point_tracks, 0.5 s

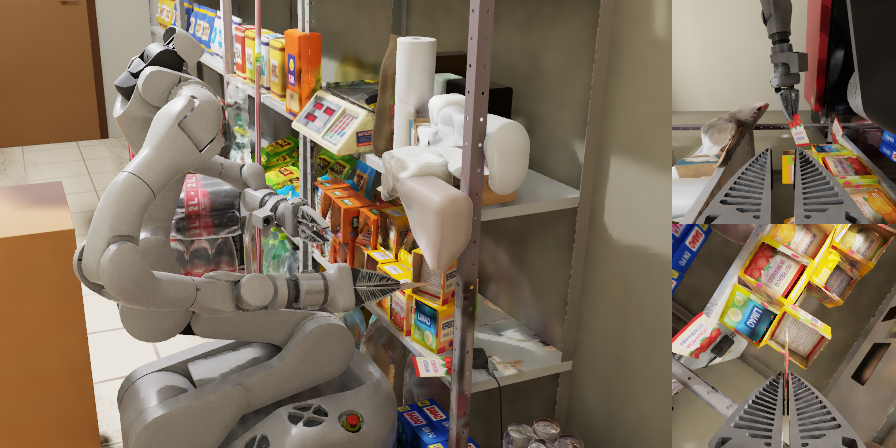R 127 135 1735, 89 -1 45, -13 -97 23, 4. L -32 22 1964, 56 28 -78, 1 94 34, 29. Camera 915, 0 -94 -34
0: (345.1, 288.3, 1.681)
1: (394.4, 291.0, 1.732)
2: (392.9, 280.3, 1.738)
10: (298.0, 219.6, 2.057)
11: (323.4, 242.2, 1.972)
12: (323.2, 223.6, 1.955)

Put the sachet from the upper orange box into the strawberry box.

0: (353.6, 286.3, 1.704)
1: (402.6, 289.3, 1.753)
2: (401.2, 279.1, 1.758)
10: (298.1, 219.5, 2.057)
11: (323.5, 242.3, 1.972)
12: (323.2, 223.3, 1.955)
